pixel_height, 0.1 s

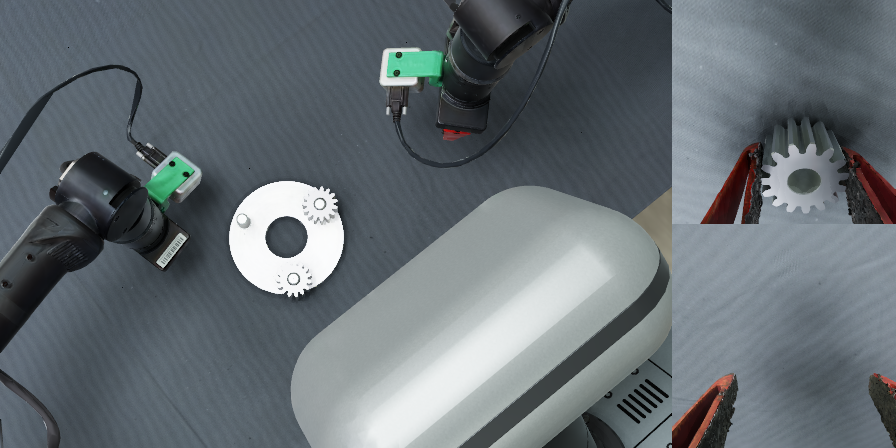R 135 938 305, -7 100 1, 12 0 99, 68. L -219 1020 163, -1 100 1, 80 1 -60, 42. Camera 1037, 0 98 17, 100 0 0

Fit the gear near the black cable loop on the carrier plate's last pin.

R457102099500500500501 L156235042500500500482
